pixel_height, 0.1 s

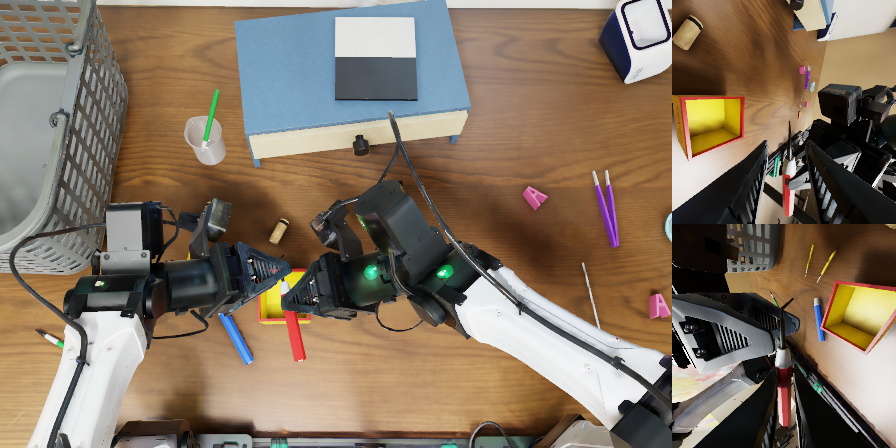R -52 737 156, -85 51 -15, 49 86 12, 14. L -76 737 193, 84 49 23, 47 -87 12, 38. Camera 898, 0 94 33, 100 0 0

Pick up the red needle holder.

R293304161500500500486 L278276157494497500499
